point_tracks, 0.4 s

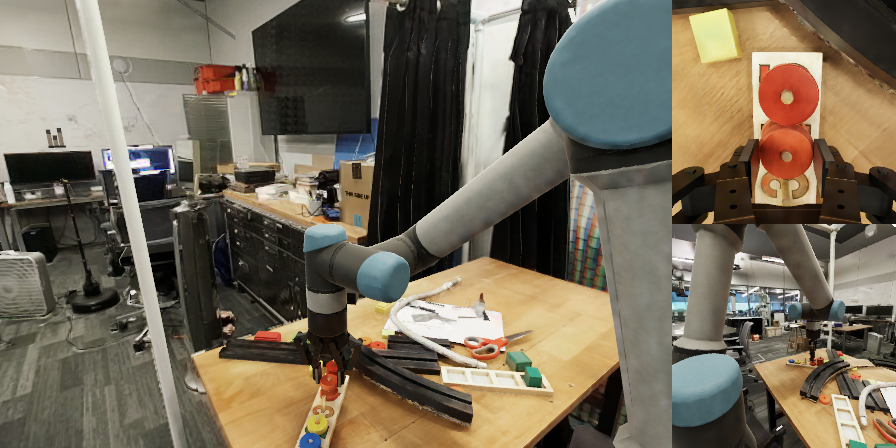R -13 300 692, 2 97 26, 97 4 -23, 35. Camera 524, -2 -97 -25
0: (327.5, 320.9, 0.661)
1: (315.9, 373.3, 0.698)
2: (342.8, 377.1, 0.686)

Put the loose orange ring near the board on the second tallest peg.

0: (328.1, 325.3, 0.662)
1: (324.9, 378.7, 0.695)
2: (334.7, 380.1, 0.690)
